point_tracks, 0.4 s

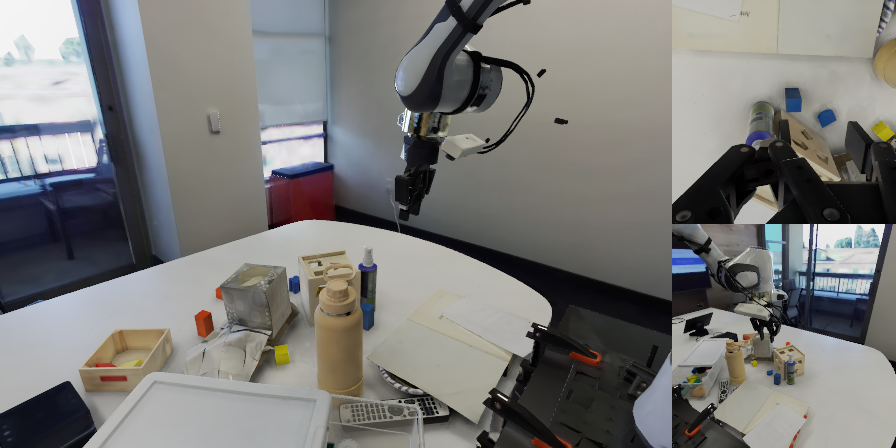R 160 -24 801, -8 92 39, -61 26 -75, 46. Camera 595, -2 -93 -36
0: (419.3, 158.0, 0.754)
1: (416.7, 209.4, 0.825)
2: (402.6, 216.6, 0.776)

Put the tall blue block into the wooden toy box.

0: (412.6, 186.2, 0.780)
1: (405.9, 231.4, 0.859)
2: (391.9, 240.1, 0.809)
